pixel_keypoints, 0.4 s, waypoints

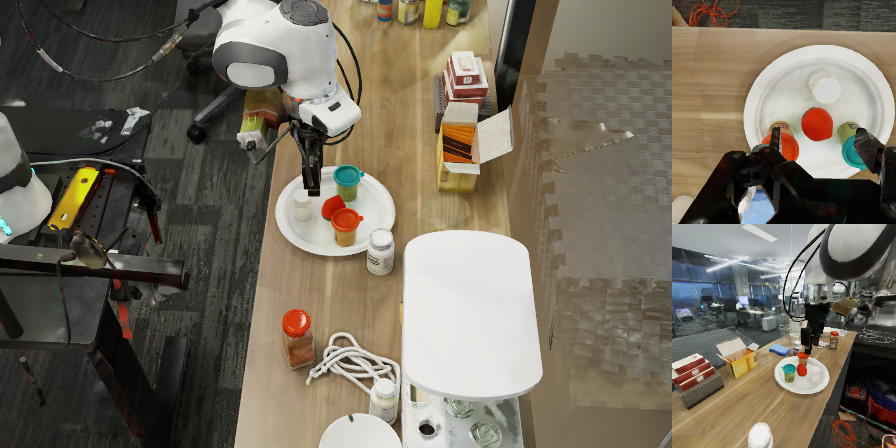R -37 -80 1387, 2 64 77, 6 -76 64, 63. Camera 1147, 0 -63 -77

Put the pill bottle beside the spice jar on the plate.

R546423456542523461544469460
